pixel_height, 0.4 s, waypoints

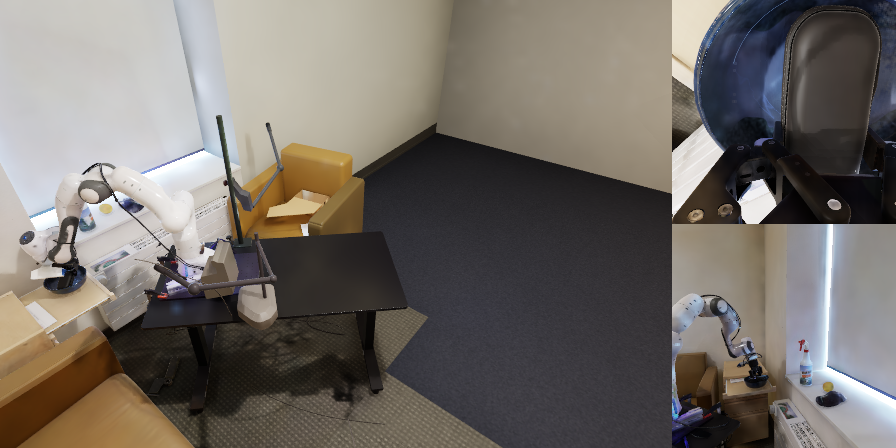R -1346 1353 1509, -3 94 35, -99 1 -12, 66. Camera 1367, 0 57 82, 100 0 0

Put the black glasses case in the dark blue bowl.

R068275011501500501524
